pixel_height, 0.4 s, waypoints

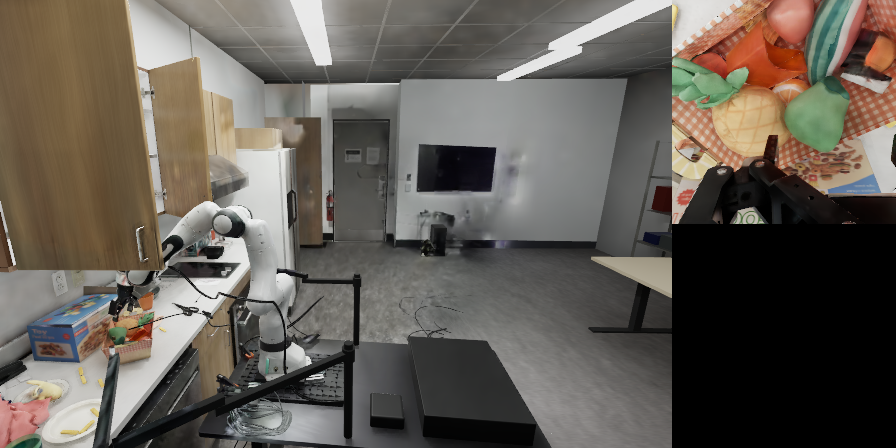R -907 712 1291, -30 95 2, -10 -1 -100, 82. Camera 887, 0 23 97, 100 0 0

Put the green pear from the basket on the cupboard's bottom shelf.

R120316175501500500501
